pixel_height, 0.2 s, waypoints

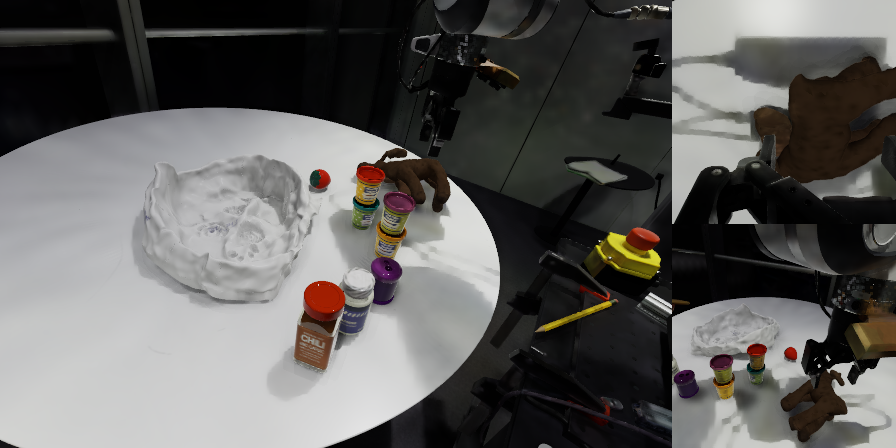R 235 250 662, 0 100 -1, 0 -1 -100, 76. Camera 366, 8 58 81, 99 -14 0

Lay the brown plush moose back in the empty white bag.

R423159086500501499499
